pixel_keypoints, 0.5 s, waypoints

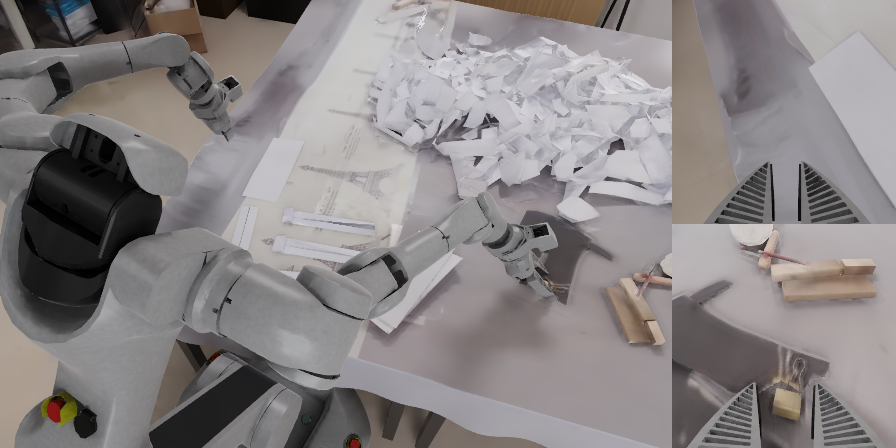R 524 146 1144, 67 51 53, -7 77 -64, 52. L -321 -261 1324, -2 20 98, 71 69 -13, 25. Camera 985, 0 -63 -77

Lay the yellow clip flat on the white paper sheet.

R686553500704571498710603502 L381340500397376500384358501
